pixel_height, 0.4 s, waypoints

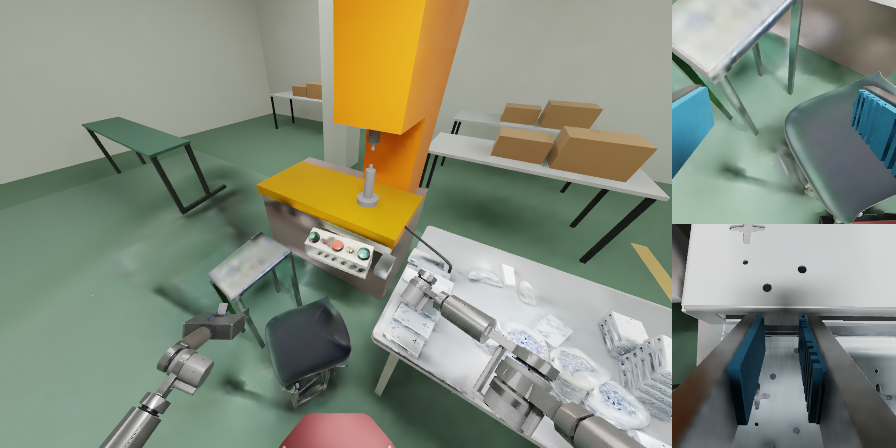R 347 739 494, 32 84 44, 80 0 -60, 19. L -368 737 398, 1 68 73, 100 1 -2, 74. Base. Head 0 39. Camera 857, 0 63 77, 100 0 0

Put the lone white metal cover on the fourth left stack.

R423290111500500500481 B500500500
